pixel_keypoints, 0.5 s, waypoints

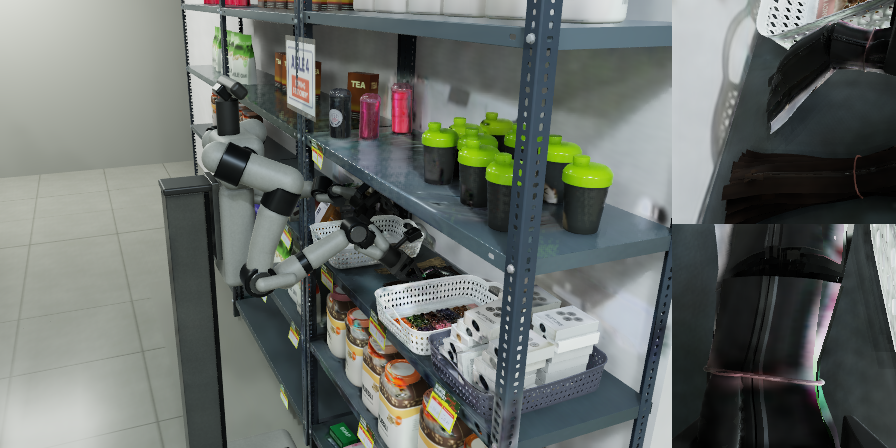R 228 147 1781, 74 54 40, 29 28 -92, 39. L 156 -9 1895, 70 54 -47, -69 67 -27, 77. Camera 815, 0 -94 -34

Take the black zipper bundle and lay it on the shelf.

R552555505573594496577599517 L523465500539513500563478501
